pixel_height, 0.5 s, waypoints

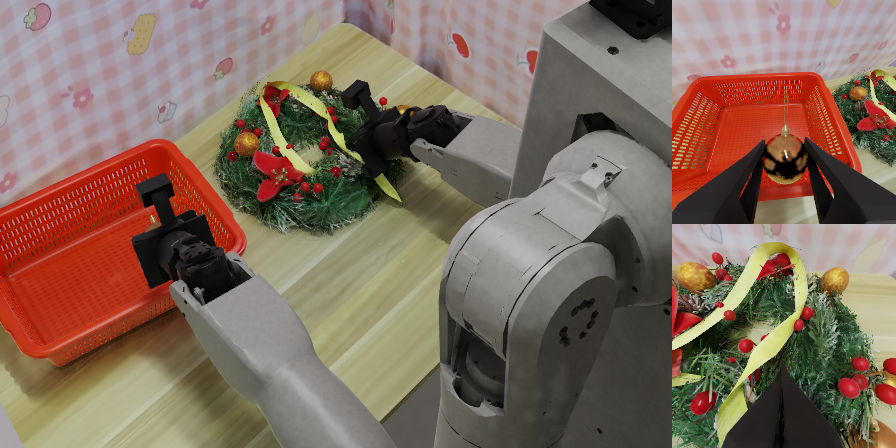R 27 1289 1150, -58 67 47, 63 0 77, 0. L -245 1171 883, -42 54 73, 87 0 50, 46. Base. Camera 1338, 0 79 61, 100 0 0

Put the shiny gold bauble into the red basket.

R354150043499500498500 L081254165497490500484 B499500500
